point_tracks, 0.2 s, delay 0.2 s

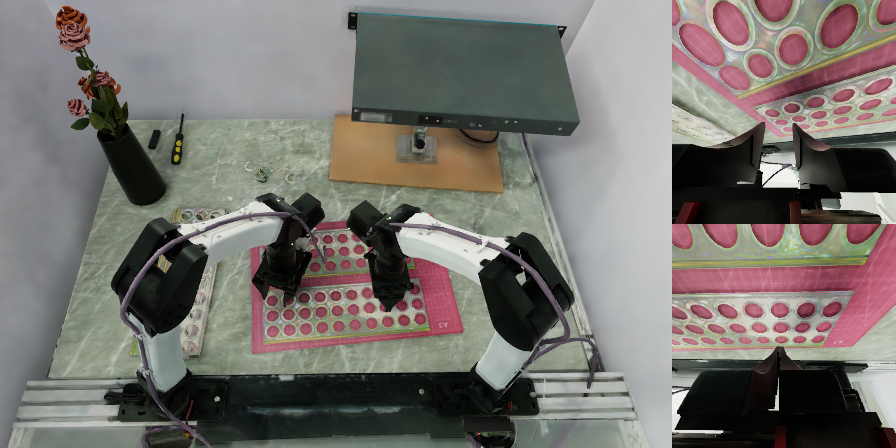R 109 167 956, 1 53 85, 99 -9 4, 0. L -126 152 974, -6 56 82, 94 30 -14, 43. Camera 949, 1 -52 -85
0: (393.5, 278.5, 0.855)
1: (383.4, 303.7, 0.956)
2: (392.8, 302.7, 0.957)
10: (273.9, 268.1, 0.875)
11: (290.6, 300.0, 0.969)
12: (263.5, 290.4, 0.978)

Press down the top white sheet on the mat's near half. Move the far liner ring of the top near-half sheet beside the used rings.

0: (386.1, 279.0, 0.856)
1: (376.2, 303.8, 0.958)
2: (385.6, 302.9, 0.959)
10: (267.4, 265.8, 0.870)
11: (286.8, 295.8, 0.967)
12: (259.4, 286.0, 0.977)
